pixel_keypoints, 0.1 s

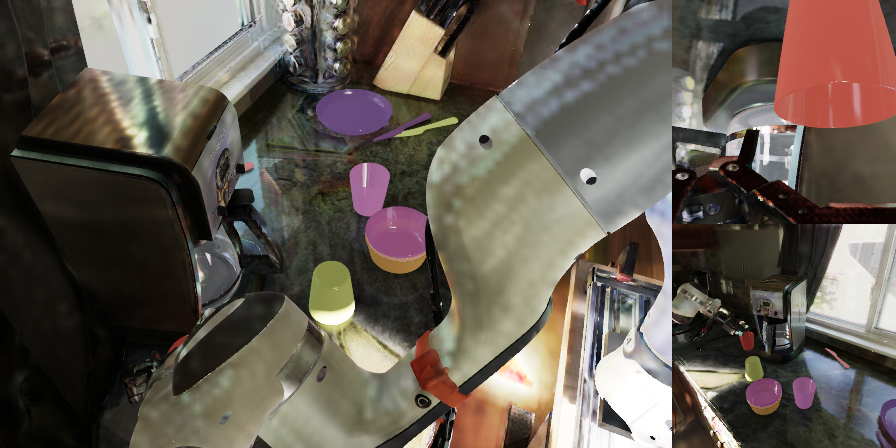R -187 161 658, -26 -5 96, -94 23 -24, 88. Camera 684, 0 -71 -70

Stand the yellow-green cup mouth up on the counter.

R384692478429639480344666490
